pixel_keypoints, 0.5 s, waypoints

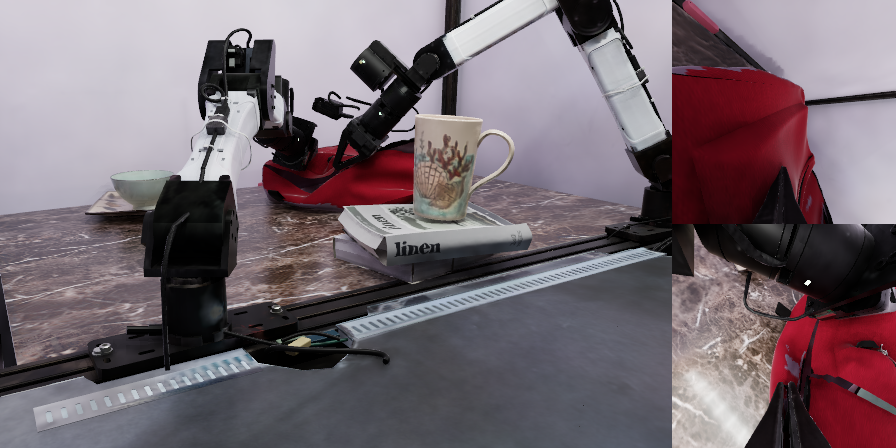R 8 -115 1124, -63 65 42, 30 -29 91, 7. L -51 -153 1277, 39 11 91, 35 -94 -3, 0. Camera 269, -1 -97 -25

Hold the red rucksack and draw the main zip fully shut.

R562331489512385506516384499 L450380501478396500475409500
